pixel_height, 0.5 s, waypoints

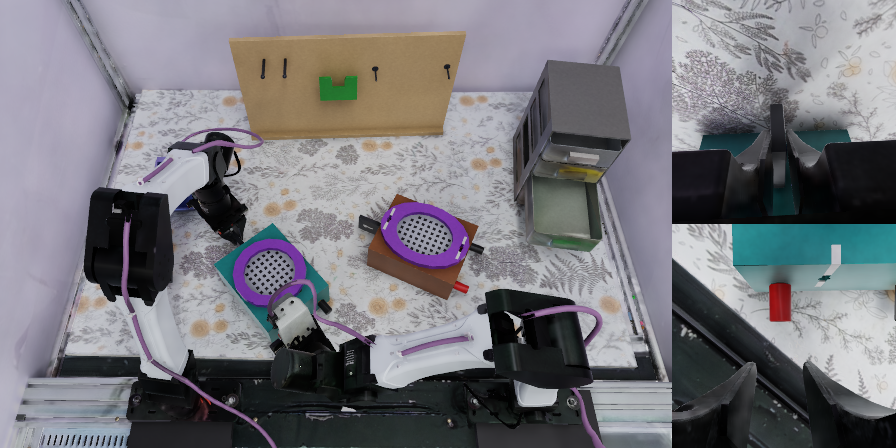R -81 915 250, -48 69 55, 77 2 64, 36. L -229 926 503, -4 100 5, 75 -1 66, 10. Camera 972, -1 87 50, 100 2 0

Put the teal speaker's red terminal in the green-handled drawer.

R296349067505502502499 L234236046500500500490
